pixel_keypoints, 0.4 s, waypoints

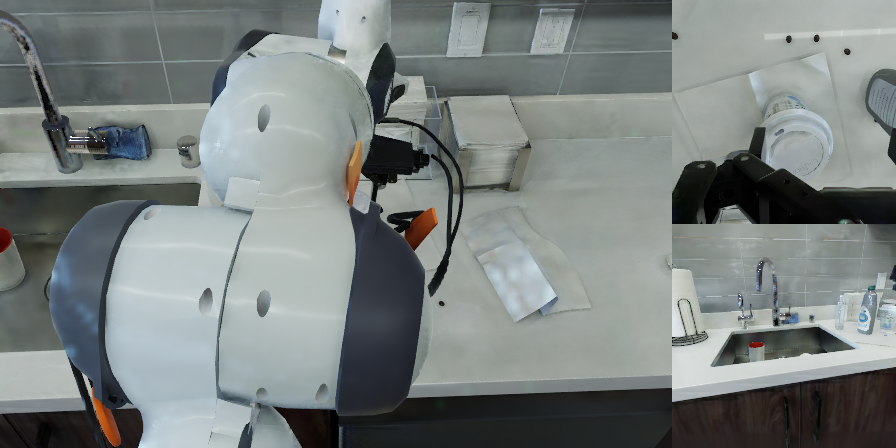R 11 -40 965, -4 66 75, -100 -4 -2, 88. Camera 862, 0 -70 -72

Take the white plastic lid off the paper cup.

R522340560553432549486431552
